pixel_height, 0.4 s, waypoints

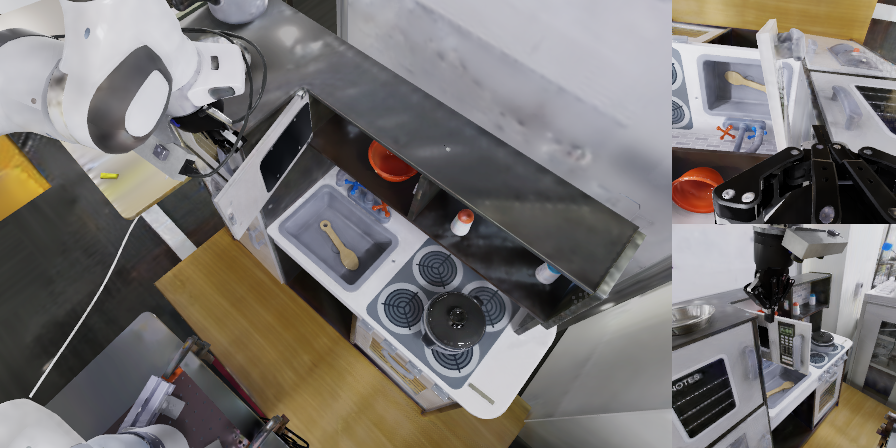R -182 583 434, 12 98 17, -80 -1 60, 0. Camera 952, 0 89 45, 100 0 0

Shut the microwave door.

R312179343511508491501
